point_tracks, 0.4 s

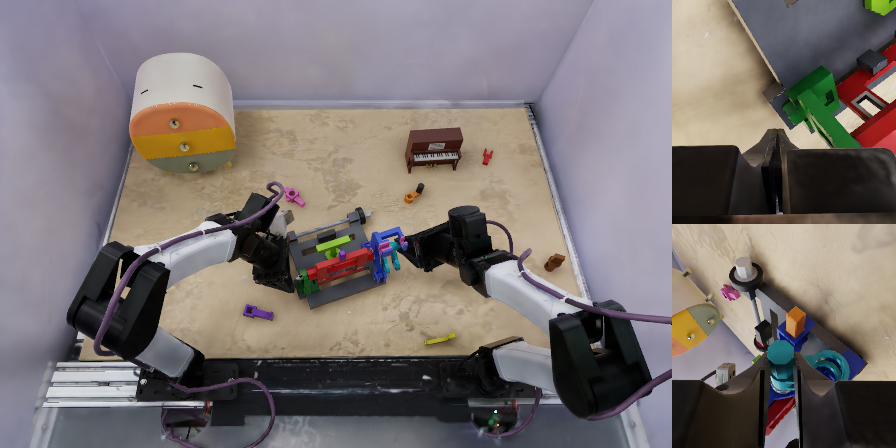R 149 44 986, -43 -18 89, 24 92 30, 18. L -102 135 983, 44 38 81, 90 -16 -42, 0. Camera 966, 0 -49 -87
0: (437.7, 257.0, 0.879)
1: (401.9, 236.0, 0.980)
2: (405.2, 251.7, 0.991)
10: (257.7, 268.8, 0.886)
11: (293.5, 284.6, 0.979)
12: (285.7, 285.5, 0.987)

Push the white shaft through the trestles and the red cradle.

0: (437.7, 257.0, 0.879)
1: (402.7, 239.8, 0.983)
2: (404.5, 248.0, 0.989)
10: (261.7, 267.4, 0.888)
11: (297.0, 282.9, 0.981)
12: (289.2, 283.9, 0.990)
